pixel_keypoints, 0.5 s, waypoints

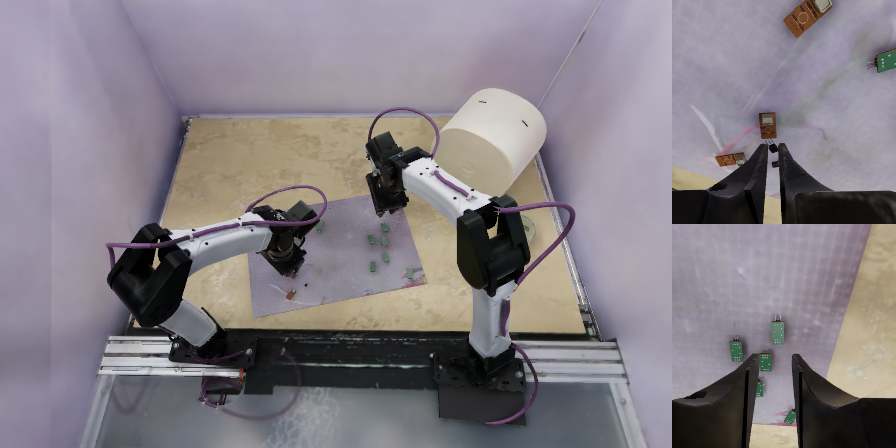R 128 -38 974, -6 18 98, 96 -24 10, 25. L -114 115 946, -11 30 95, 70 -65 29, 7. Camera 915, -3 -48 -87

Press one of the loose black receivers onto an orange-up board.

R558462500539483500558475500 L456556516457570511452577512
